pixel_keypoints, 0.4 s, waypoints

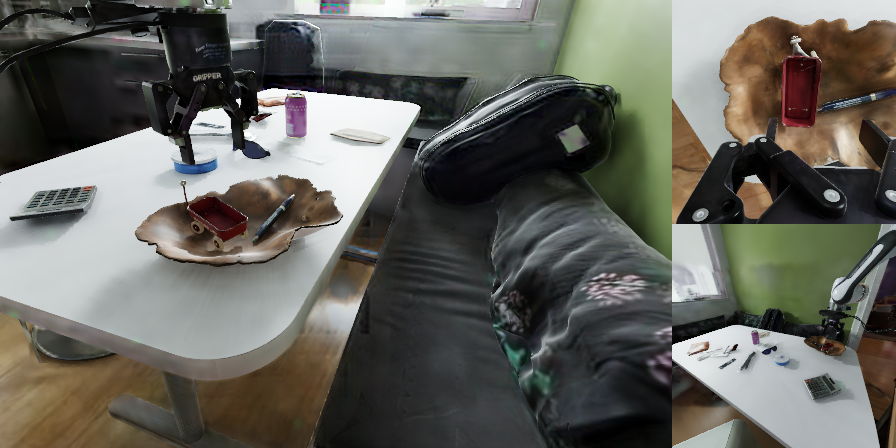R -167 -97 487, -3 85 53, 65 -38 65, 76. Camera 317, 4 -86 -50

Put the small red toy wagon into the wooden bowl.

R357247482339406477403382481
